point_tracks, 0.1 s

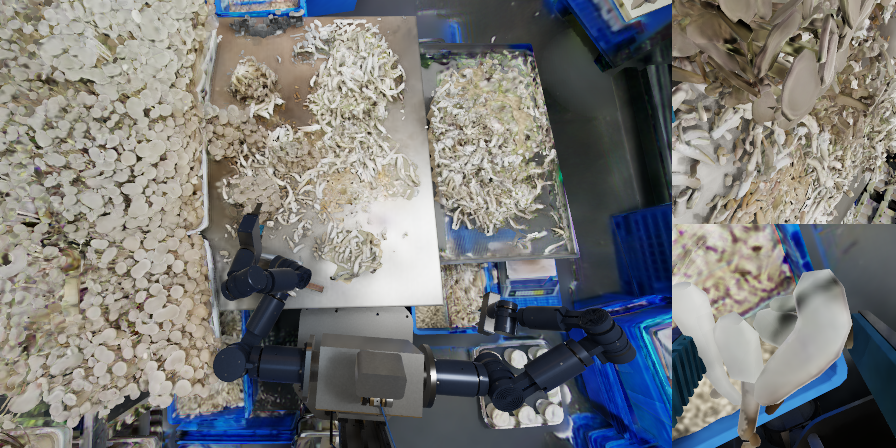R 621 407 1393, 8 40 91, -33 87 -36, 54. L -258 -23 1094, 7 -65 75, 8 -75 -66, 92. Camera 1242, 1 -15 -99
0: (488.8, 313.6, 1.283)
1: (480.4, 309.4, 1.406)
2: (477.5, 326.0, 1.379)
10: (250.9, 241.6, 1.004)
11: (259.0, 204.2, 1.057)
12: (261.6, 229.2, 1.131)

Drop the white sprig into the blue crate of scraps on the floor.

0: (488.8, 313.6, 1.283)
1: (480.7, 307.4, 1.409)
2: (477.1, 328.2, 1.376)
10: (250.0, 241.7, 1.003)
11: (258.2, 204.3, 1.057)
12: (260.8, 229.3, 1.130)
